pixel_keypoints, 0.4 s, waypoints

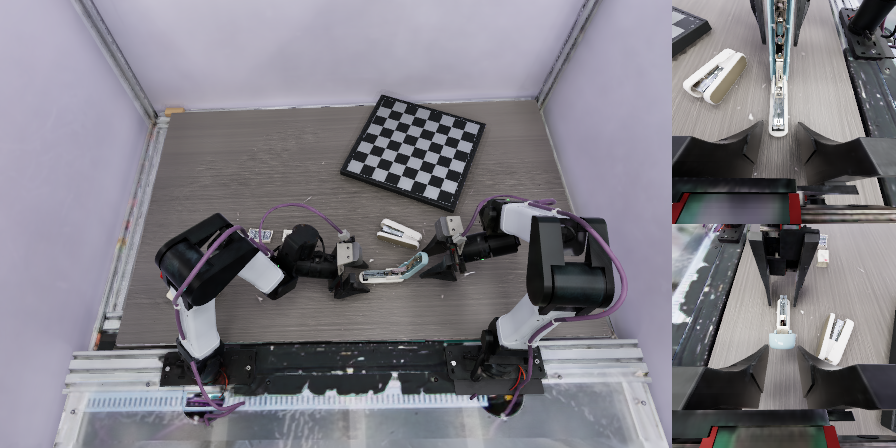R 195 90 950, -93 23 30, -6 -87 48, 44. L 68 123 991, 96 12 26, 3 86 -51, 53. Camera 948, -4 -48 -87

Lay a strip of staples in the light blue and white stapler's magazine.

R640543498587577495583542493 L461562443516587454509540465
